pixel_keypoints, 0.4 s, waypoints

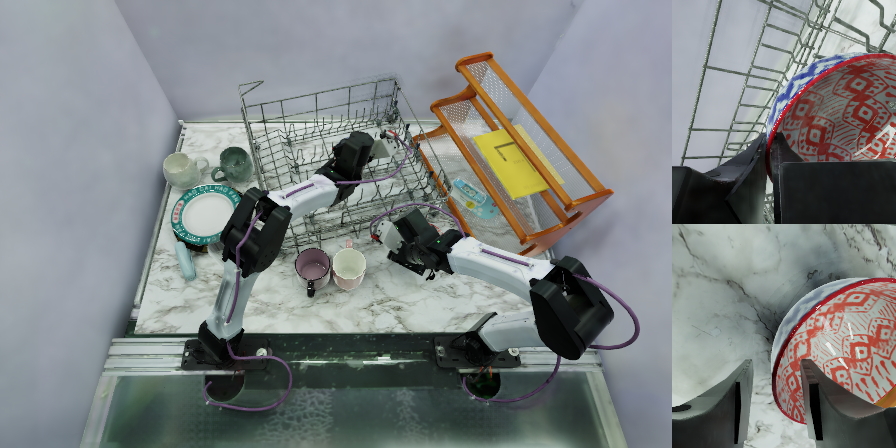R 212 88 986, -13 6 99, 45 -89 11, 36. L 28 -227 1021, 14 -68 72, 48 68 55, 6. Camera 948, 1 -49 -87

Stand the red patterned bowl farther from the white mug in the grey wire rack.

R596552500573565499584533501 L505419526510389524508382529
